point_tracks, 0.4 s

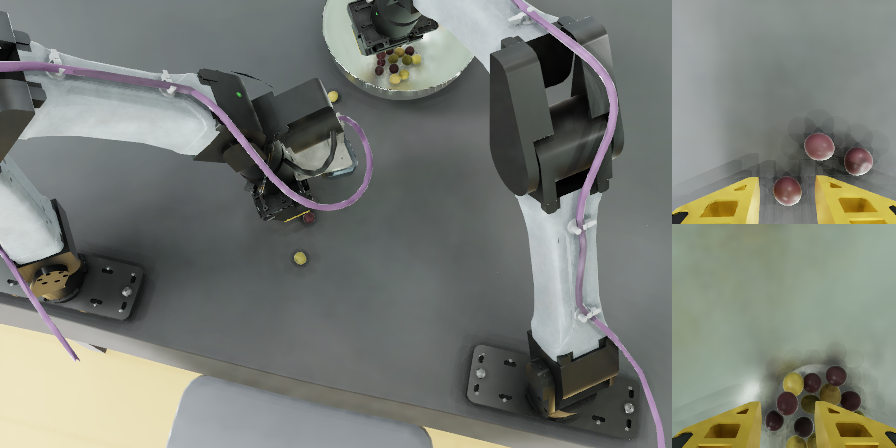R 62 -257 954, -11 4 99, 94 -33 12, 23. L -59 -40 908, 20 26 94, 36 88 -32, 24. Camera 858, 0 -35 -94
0: (398.8, 6.2, 0.835)
1: (366.5, 41.4, 0.952)
2: (395.7, 32.1, 0.957)
10: (262.8, 161.2, 0.795)
11: (296.3, 207.7, 0.901)
12: (285.1, 178.7, 0.916)

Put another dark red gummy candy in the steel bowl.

0: (406.5, 1.9, 0.816)
1: (371.5, 35.4, 0.933)
2: (401.8, 26.0, 0.938)
10: (263.9, 168.5, 0.813)
11: (290.5, 215.5, 0.919)
12: (279.6, 187.2, 0.933)
